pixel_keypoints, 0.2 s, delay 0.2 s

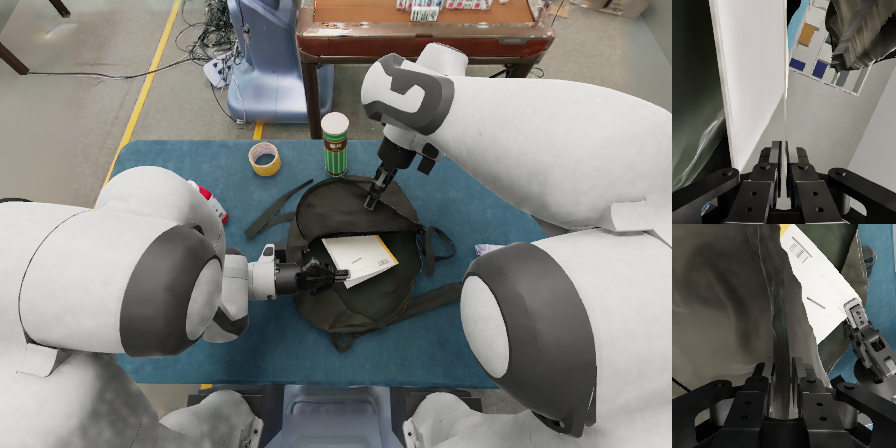R 85 -56 747, -33 74 59, -37 47 -80, 11. L 15 123 769, 99 -4 13, 6 -70 -71, 4. Camera 851, -2 -40 -92

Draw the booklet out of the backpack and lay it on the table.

R559397499537462493535467505 L445567492496566469497575459
